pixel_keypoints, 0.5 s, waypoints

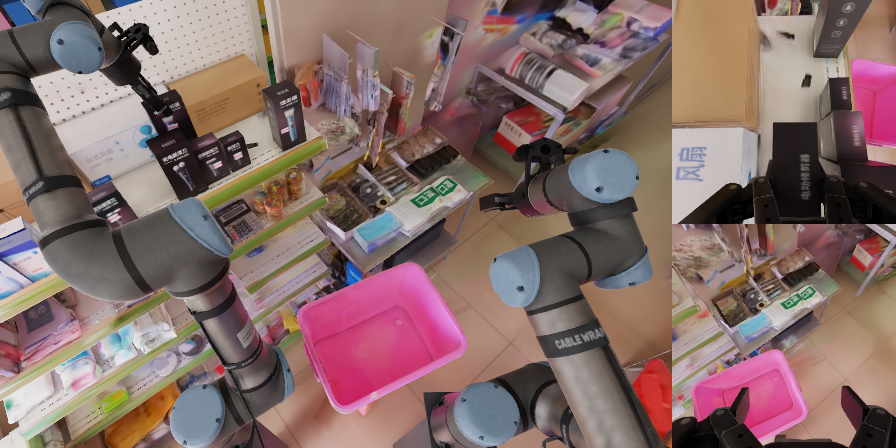R 369 -37 826, -1 10 99, 100 -1 1, 88. L -424 -287 930, 28 37 88, 60 65 -46, 39. Camera 788, -1 -57 -82

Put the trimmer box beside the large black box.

L238342477284391489281383470
